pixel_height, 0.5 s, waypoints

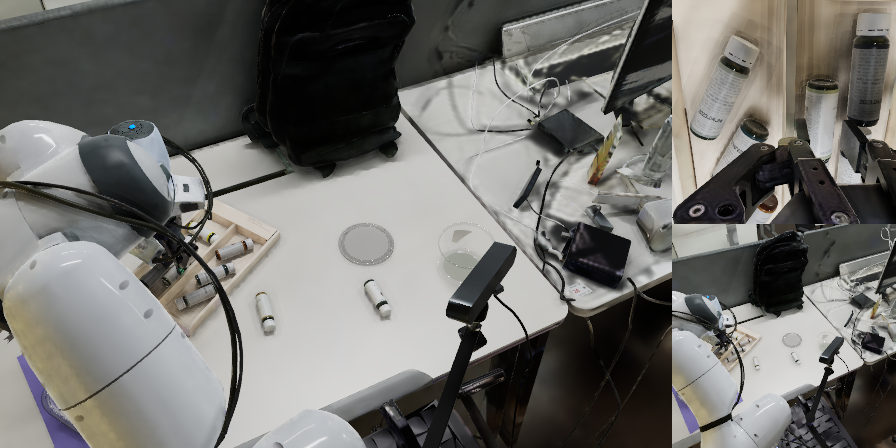R -314 964 750, 0 100 0, -84 0 54, 26. Camera 1002, 0 75 66, 100 0 0

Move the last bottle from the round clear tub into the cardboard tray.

R174260052500499500502
